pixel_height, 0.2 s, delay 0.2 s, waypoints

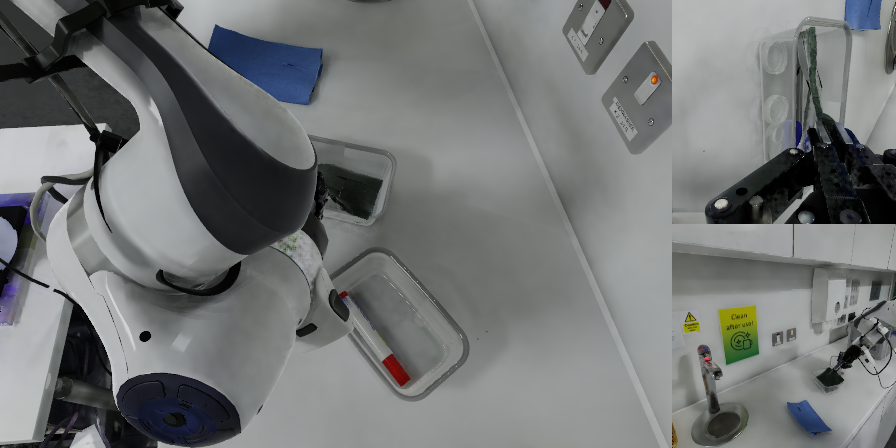R -22 466 276, 19 61 77, 16 -79 59, 8. Camera 555, 0 89 46, 100 0 0

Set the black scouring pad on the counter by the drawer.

R322198086501503499492
